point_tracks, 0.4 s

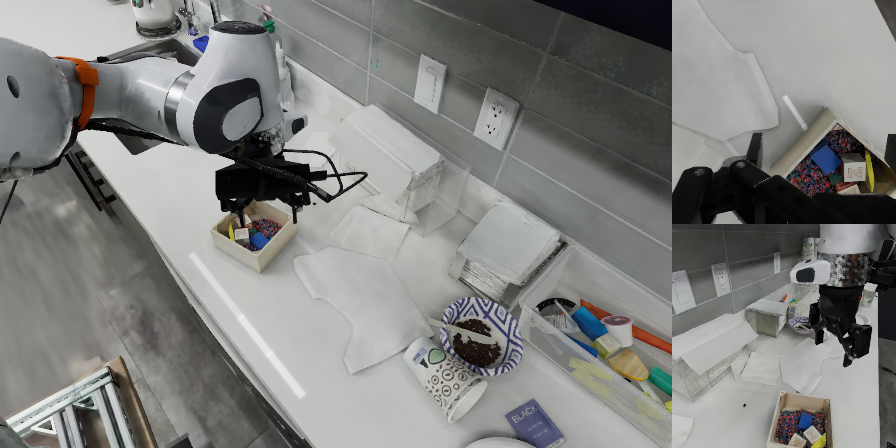R -120 -2 777, 0 71 70, -99 8 -8, 88. Camera 769, 0 -64 -76
0: (261.3, 170.0, 0.692)
1: (299.5, 220.6, 0.781)
2: (239.3, 225.6, 0.772)

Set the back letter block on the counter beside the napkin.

0: (230.3, 152.9, 0.806)
1: (264.4, 187.0, 0.917)
2: (217.0, 207.6, 0.879)
